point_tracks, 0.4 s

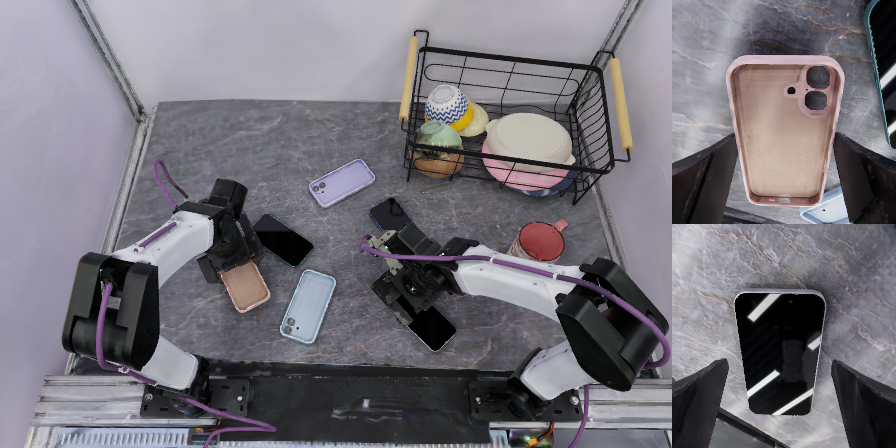R 156 158 981, -19 28 94, 73 -60 32, 85. L -208 92 1026, -9 27 96, 88 -44 20, 76. Camera 973, -3 -50 -87
0: (436.0, 293.8, 0.868)
1: (395.2, 319.8, 0.964)
2: (430.8, 286.0, 0.998)
10: (230.2, 256.2, 0.911)
11: (257.7, 257.7, 1.035)
12: (216.1, 278.4, 1.016)

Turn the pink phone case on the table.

0: (437.5, 298.0, 0.873)
1: (398.0, 324.3, 0.969)
2: (433.3, 290.4, 1.003)
10: (233.1, 257.3, 0.927)
11: (253.9, 257.3, 1.054)
12: (216.6, 281.9, 1.027)
